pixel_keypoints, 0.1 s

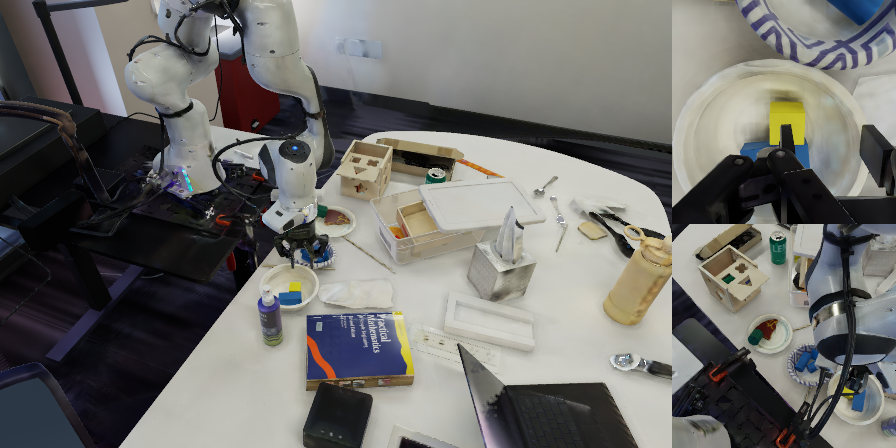R -87 102 1225, 0 75 66, 100 1 -1, 45. Camera 984, 0 -76 -65

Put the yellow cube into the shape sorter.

R462514499451564500479566499
